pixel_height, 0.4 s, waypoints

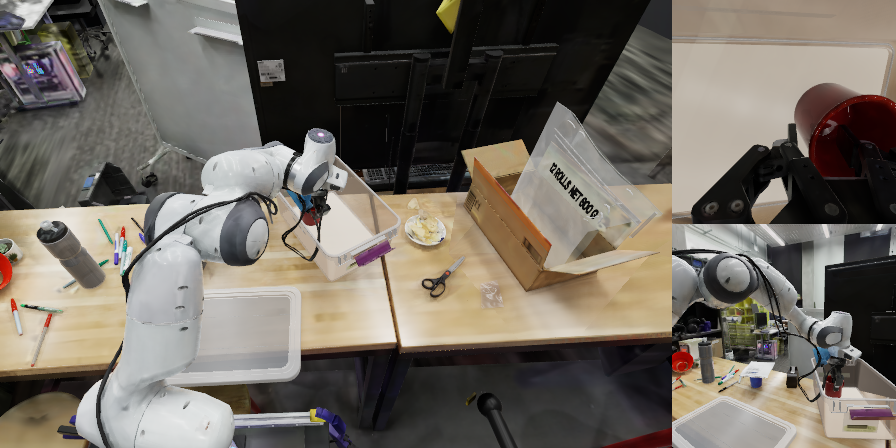R -64 906 862, -9 99 13, -53 -16 83, 43. Camera 976, 1 75 66, 100 -1 0

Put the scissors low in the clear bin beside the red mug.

R316185194499500500499
